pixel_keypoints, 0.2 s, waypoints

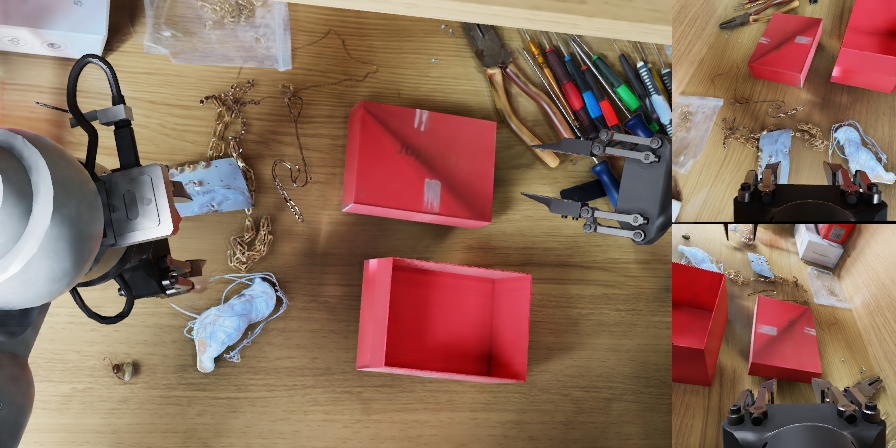R 179 -46 907, -83 -18 53, 16 -98 -8, 42. L -116 6 814, 23 1 97, 22 97 -6, 51. Camera 859, 26 -21 -94

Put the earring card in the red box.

R835455500694478500706367500 L285466503356547501342410503
